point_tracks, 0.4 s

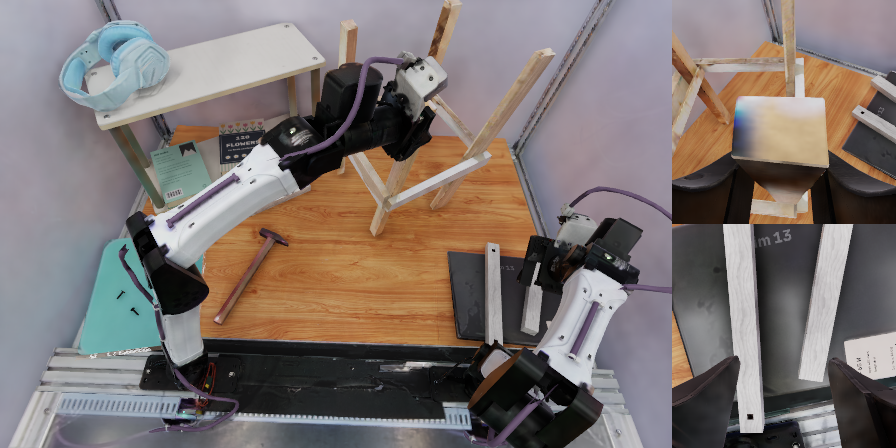R 430 120 780, 13 3 99, 96 24 -13, 69. L 147 -163 635, 83 -32 46, 50 80 -33, 31. Camera 846, 3 -57 -82
0: (566.8, 289.4, 0.661)
1: (517.5, 275.4, 0.786)
2: (560.7, 286.4, 0.774)
10: (366.3, 144.5, 0.579)
11: (429.7, 140.0, 0.626)
12: (412.9, 118.9, 0.643)

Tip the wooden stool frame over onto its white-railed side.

0: (566.8, 289.4, 0.661)
1: (517.8, 275.4, 0.786)
2: (560.6, 286.3, 0.774)
10: (371.0, 151.6, 0.575)
11: (433.5, 151.7, 0.622)
12: (429.8, 141.0, 0.627)
